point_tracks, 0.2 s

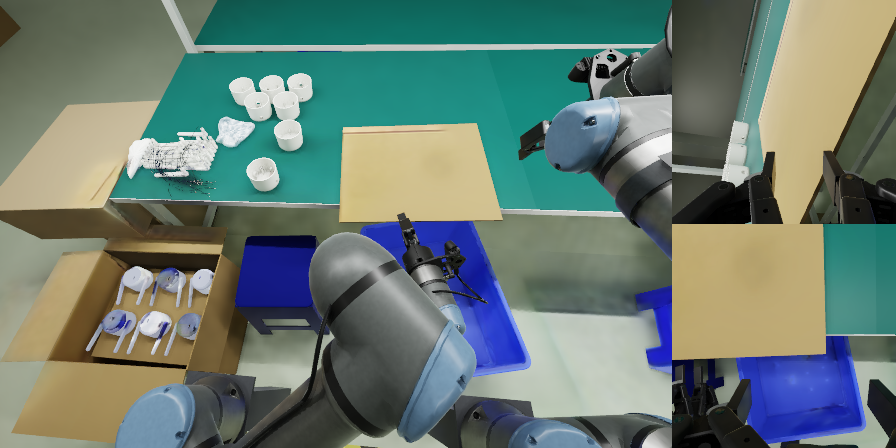R 422 -137 591, 0 23 97, 100 5 -1, 87. L 187 -6 803, -13 -72 68, 35 61 71, 39. Camera 752, -5 -48 -88
0: (593.3, 123.7, 0.474)
1: (516.0, 155.8, 0.591)
2: (568.8, 158.5, 0.590)
10: (417.2, 256.2, 0.721)
11: (405.2, 228.3, 0.824)
12: (401.3, 215.2, 0.782)

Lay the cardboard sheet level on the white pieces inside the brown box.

0: (627.4, 119.8, 0.403)
1: (533.7, 157.5, 0.522)
2: (595.3, 159.7, 0.517)
10: (426.6, 267.5, 0.762)
11: (417.1, 233.7, 0.851)
12: (420.0, 223.1, 0.800)
